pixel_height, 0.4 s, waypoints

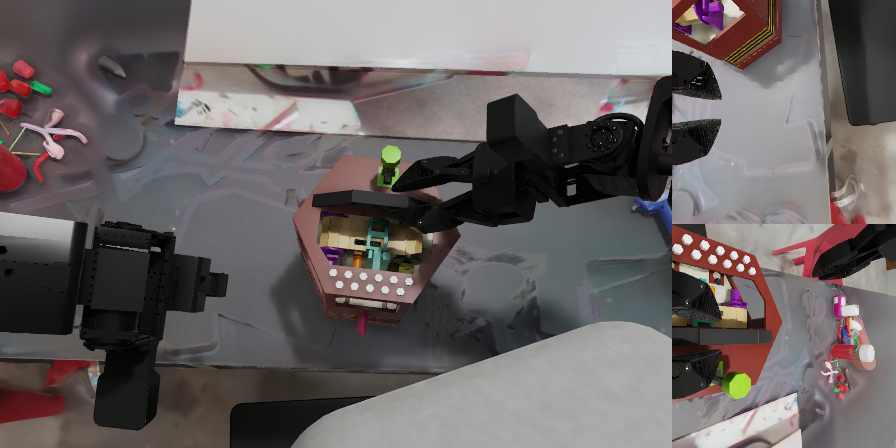R 79 662 248, -76 65 9, 12 1 99, 28. L -165 690 151, 4 98 20, -99 1 12, 18. Camera 914, 0 95 31, 100 0 0

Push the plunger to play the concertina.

R425193277500500500501 L203282224500500500499
